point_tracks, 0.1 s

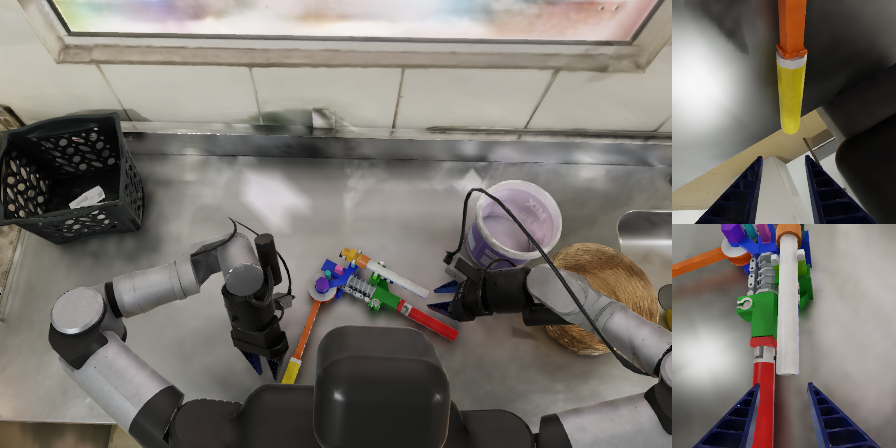R 216 163 1137, -69 14 71, 44 -69 57, 42. L -139 305 1057, 15 83 54, 87 14 -46, 38. Camera 1181, 1 -40 -92
0: (482.8, 295.7, 1.052)
1: (429.4, 309.1, 1.119)
2: (438.8, 287.3, 1.155)
10: (254.6, 330.8, 0.992)
11: (279.9, 376.9, 1.043)
12: (256.8, 369.0, 1.070)

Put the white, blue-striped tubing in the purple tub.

0: (478.4, 296.5, 1.054)
1: (422.5, 302.5, 1.119)
2: (433.3, 280.4, 1.151)
10: (247.0, 317.7, 0.978)
11: (273.2, 365.1, 1.029)
12: (249.5, 357.2, 1.057)
